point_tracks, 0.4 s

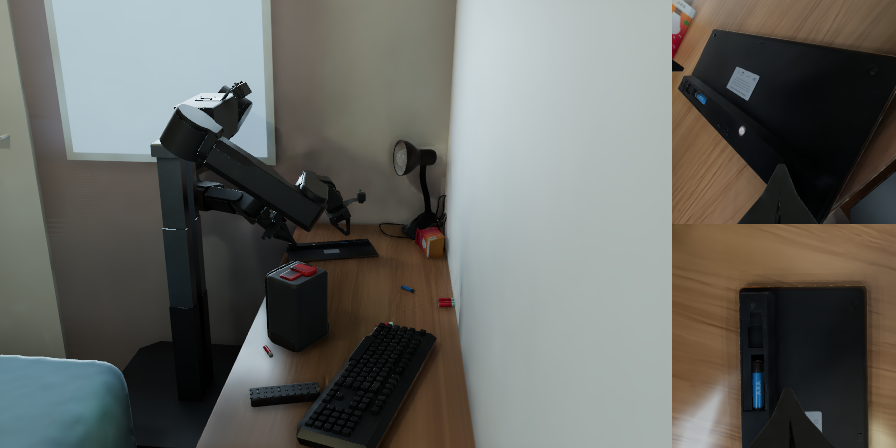R 34 27 2073, 40 83 38, 18 34 -92, 0. L -138 58 2078, 77 64 1, -59 72 -35, 0. Camera 799, 0 -94 -34
0: (331.8, 200.7, 2.027)
1: (346.0, 231.1, 2.082)
2: (347.2, 233.3, 2.064)
10: (264.7, 218.3, 2.077)
11: (291.4, 244.2, 2.074)
12: (295.3, 239.6, 2.081)

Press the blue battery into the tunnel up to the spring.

0: (337.6, 201.4, 2.049)
1: (351.4, 231.6, 2.104)
2: (352.6, 233.7, 2.086)
10: (264.8, 219.3, 2.077)
11: (291.1, 245.6, 2.076)
12: (295.0, 241.1, 2.083)
